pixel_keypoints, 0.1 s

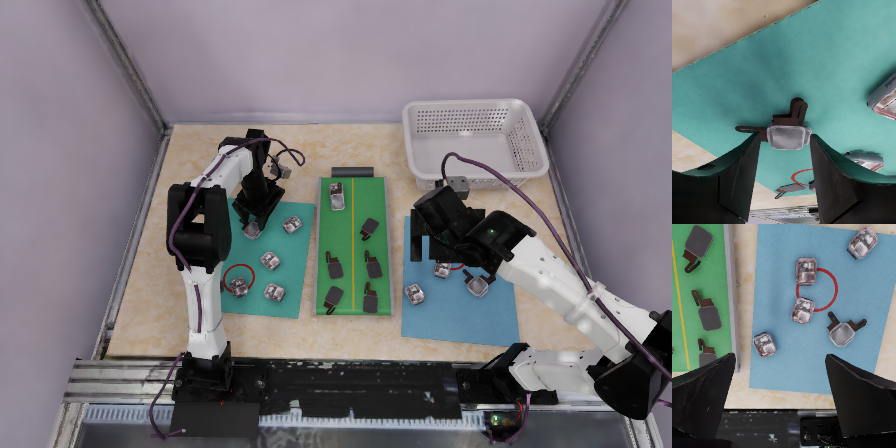R 214 50 857, 4 -10 99, 100 -1 -4, 87. L -210 -8 1088, 2 49 87, 87 42 -26, 45. Camera 954, -3 -51 -86

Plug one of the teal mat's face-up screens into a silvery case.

R617552500 L410460503431506502409489503
